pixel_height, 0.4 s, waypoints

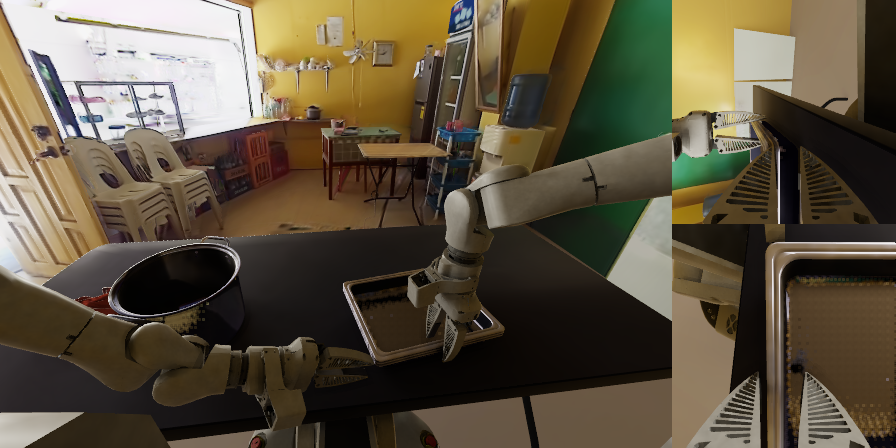R 232 519 419, 0 100 1, -25 -1 97, 55. L 56 522 366, 90 34 26, -33 94 -9, 29. Base. Camera 570, 0 46 89, 100 0 0

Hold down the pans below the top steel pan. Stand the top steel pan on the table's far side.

R439346043499501500498 L365366047500501501501 B500500500
